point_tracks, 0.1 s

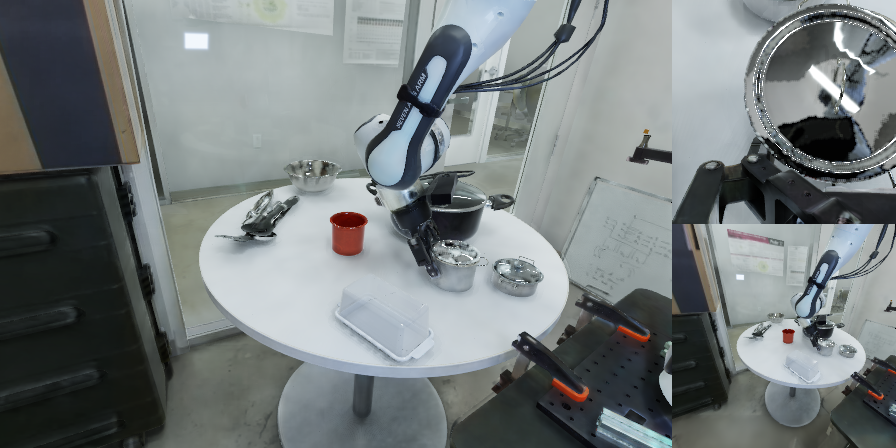R 224 93 773, 49 85 19, -38 40 -84, 79. Camera 449, 2 -90 -44
0: (414.8, 219.6, 0.751)
1: (442.3, 256.0, 0.815)
2: (436.1, 278.9, 0.732)

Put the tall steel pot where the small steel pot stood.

0: (414.8, 219.6, 0.751)
1: (442.4, 255.8, 0.816)
2: (436.0, 279.3, 0.731)
